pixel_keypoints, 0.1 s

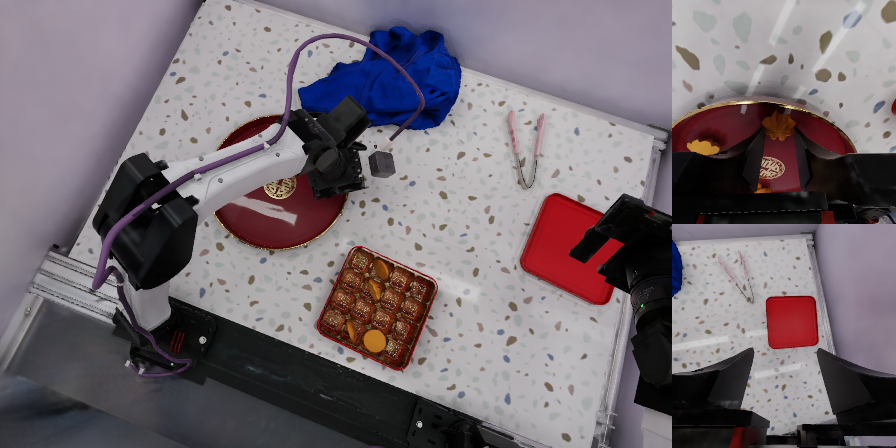R 399 32 499, 49 -48 73, 85 47 -25, 89. L -16 -83 769, 27 16 95, 17 96 -21, 40. Camera 757, 0 -21 -98

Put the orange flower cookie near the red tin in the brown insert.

R800618500749507500832565500 L477415406498452425497438415
